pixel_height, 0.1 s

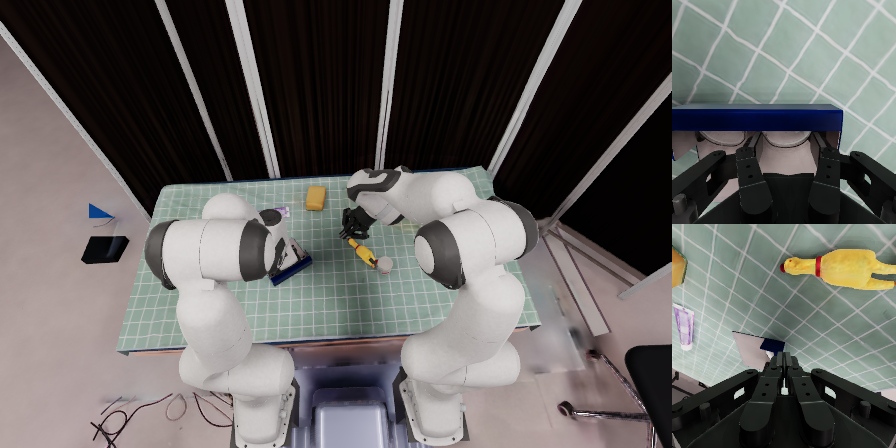R 9 1050 661, -57 82 -10, 55 28 -79, 1. L -221 1155 588, -5 100 2, -82 -3 -58, 49. Camera 1187, -2 83 56, 100 2 0

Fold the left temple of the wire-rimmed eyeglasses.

R345234137500500500499 L281269029500500500460
